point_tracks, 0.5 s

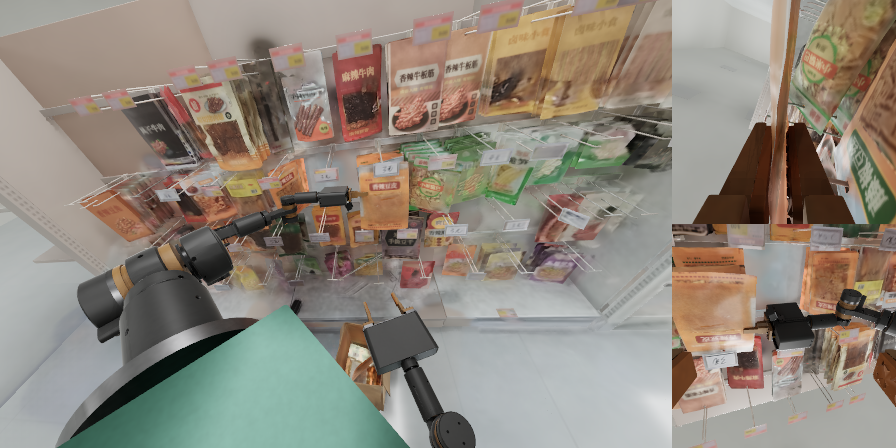R 118 209 607, -26 -61 74, -95 28 -10, 72. L 98 -105 792, 99 -5 -14, 11 -32 94, 5. Base. Head 49 43. Camera 1356, -16 -77 -62
0: (402.1, 348.5, 0.518)
1: (396.4, 297.0, 0.612)
2: (364.2, 308.1, 0.603)
10: (330.3, 196.1, 0.808)
11: (364.4, 193.0, 0.803)
12: (364.4, 194.3, 0.780)
base: (0.000, 0.000, 0.000)
head: (0.851, 0.751)

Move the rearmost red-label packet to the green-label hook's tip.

10: (330.4, 197.2, 0.812)
11: (364.4, 194.1, 0.806)
12: (364.4, 195.3, 0.786)
head: (0.849, 0.752)
